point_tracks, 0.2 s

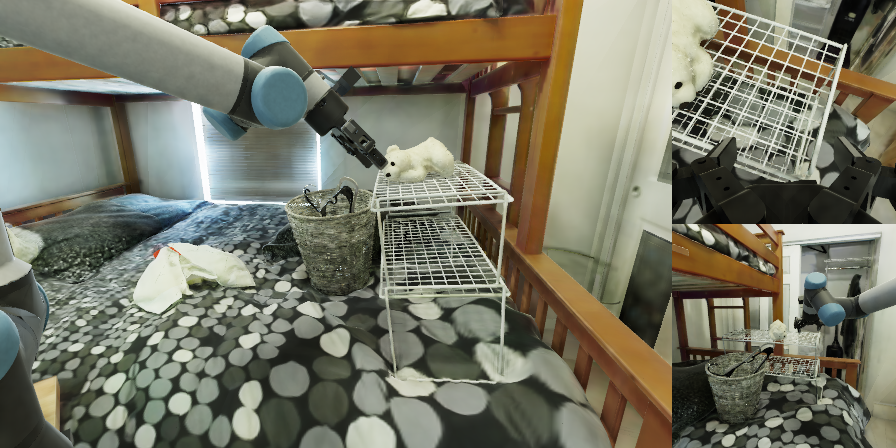R 76 -116 656, 71 66 25, 16 19 -97, 85. Camera 502, -2 -96 -30
0: (330.9, 118.0, 0.626)
1: (368.4, 163.3, 0.707)
2: (383.5, 164.2, 0.605)

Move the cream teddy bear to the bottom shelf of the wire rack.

0: (332.9, 120.3, 0.674)
1: (373.3, 154.4, 0.755)
2: (388.9, 154.1, 0.654)
